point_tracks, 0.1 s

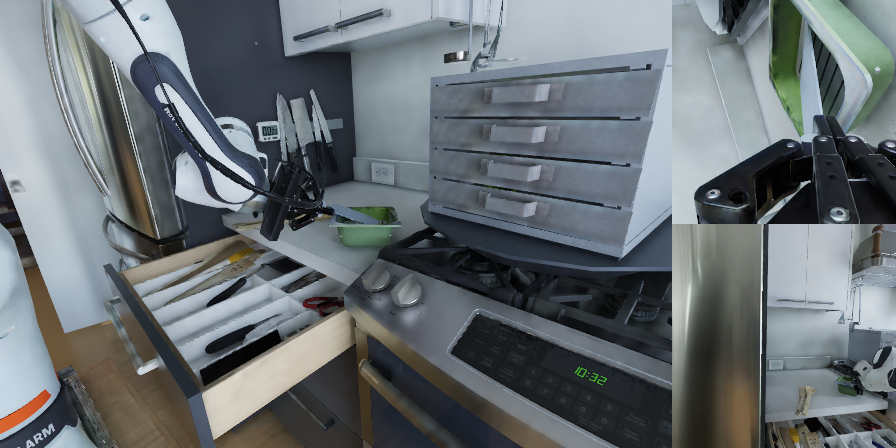R -19 -33 835, 83 17 54, -36 89 27, 3. Camera 339, -7 -94 -33
0: (282.8, 200.3, 0.770)
1: (329.7, 206.0, 0.832)
2: (326.3, 214.8, 0.838)

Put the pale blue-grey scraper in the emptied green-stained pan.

0: (282.2, 200.1, 0.768)
1: (329.1, 206.4, 0.830)
2: (326.1, 214.0, 0.836)
